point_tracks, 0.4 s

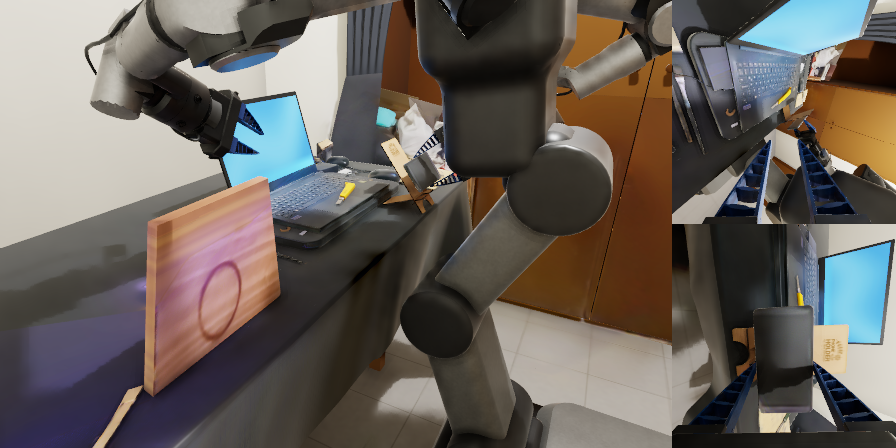R 226 -136 1117, -78 45 45, -51 -86 -2, 78. L -154 -159 869, 50 22 83, 19 -97 14, 35. Camera 402, 0 -92 -38
0: (470.8, 143.9, 1.064)
1: (436.9, 186.5, 1.118)
2: (416.8, 152.3, 1.116)
10: (210.5, 115.1, 0.769)
11: (259.5, 128.1, 0.873)
12: (253.2, 155.2, 0.865)

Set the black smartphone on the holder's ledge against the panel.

0: (470.4, 147.1, 1.057)
1: (435.2, 187.6, 1.112)
2: (417.5, 158.1, 1.109)
10: (210.7, 115.1, 0.769)
11: (259.6, 128.0, 0.873)
12: (253.3, 155.3, 0.865)
